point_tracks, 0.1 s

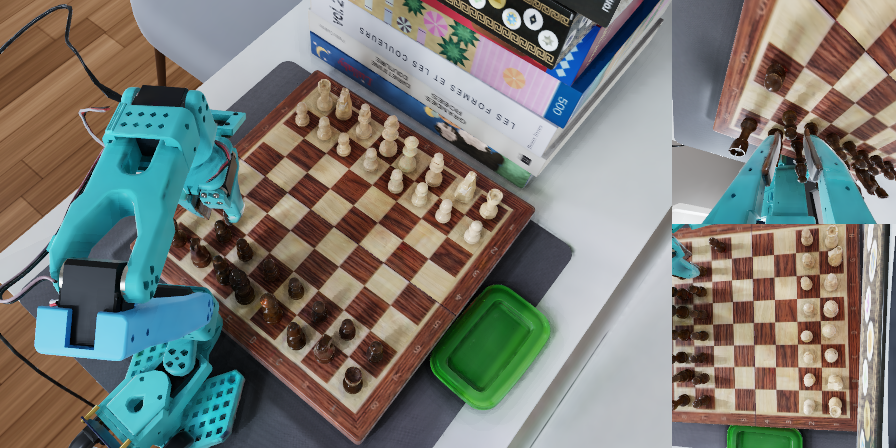R -101 -9 544, 3 45 89, 99 10 -8, 16. Camera 548, -1 -45 -89
0: (193.7, 137.8, 0.437)
1: (206.1, 211.8, 0.545)
2: (244.3, 215.7, 0.543)

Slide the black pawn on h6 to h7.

0: (187.1, 98.9, 0.434)
1: (198.1, 181.6, 0.543)
2: (242.7, 184.7, 0.540)
